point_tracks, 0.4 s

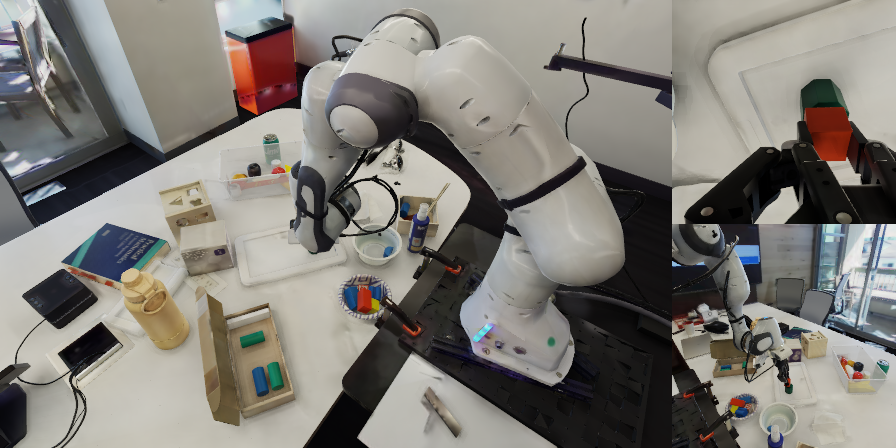R -66 40 1109, 1 49 87, -100 1 0, 30. Camera 904, 0 -70 -72
0: (312.1, 217.3, 1.004)
1: (322.7, 236.8, 1.109)
2: (306.6, 237.0, 1.109)

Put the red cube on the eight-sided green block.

0: (311.6, 218.2, 1.009)
1: (317.1, 237.2, 1.115)
2: (310.7, 237.3, 1.115)
